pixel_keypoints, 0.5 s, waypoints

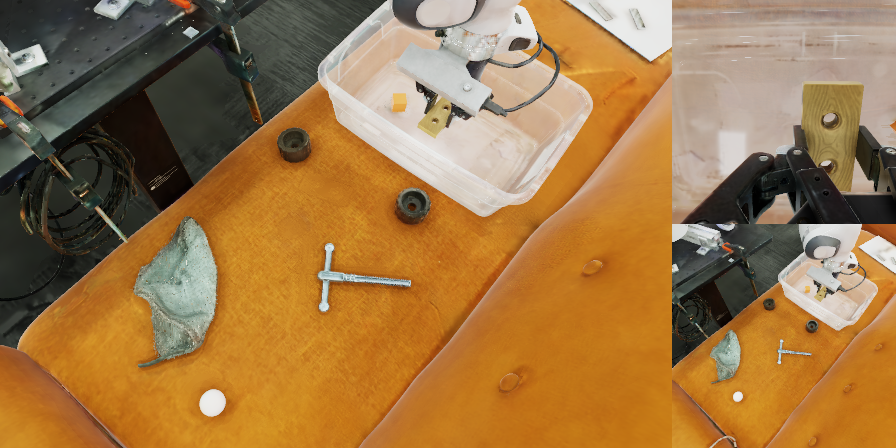R 184 -194 823, -4 42 91, -78 -58 23, 39. Camera 729, 0 -44 -90

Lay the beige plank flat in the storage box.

R626290553618367548598349543
